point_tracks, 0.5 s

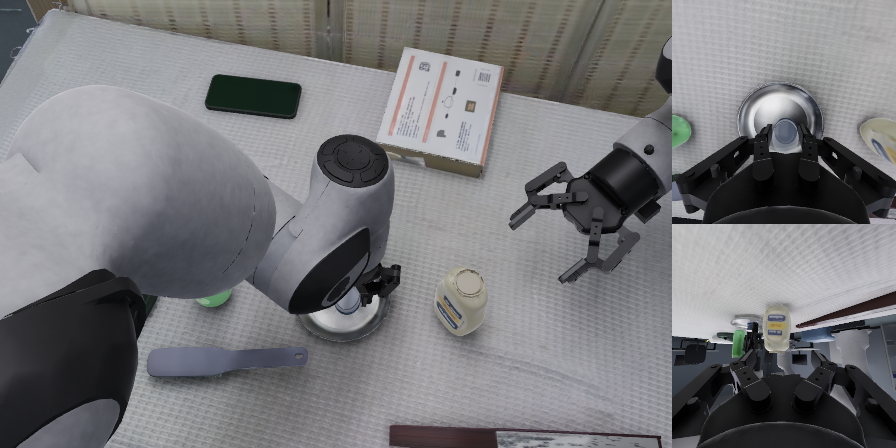R 257 34 825, -75 65 12, 56 72 -41, 85. L 15 97 906, 0 48 88, 99 10 -5, 40. Camera 867, 0 -48 -87
0: (614.9, 188.4, 0.811)
1: (511.1, 220.8, 0.846)
2: (568.2, 282.0, 0.803)
10: (348.9, 255.9, 0.801)
11: (368.8, 296.3, 0.904)
12: (325.5, 291.7, 0.907)

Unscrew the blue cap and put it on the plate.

0: (614.9, 188.3, 0.811)
1: (511.1, 220.6, 0.847)
2: (568.1, 281.8, 0.804)
10: (349.2, 254.7, 0.798)
11: (375.9, 296.1, 0.901)
12: (318.7, 290.1, 0.905)
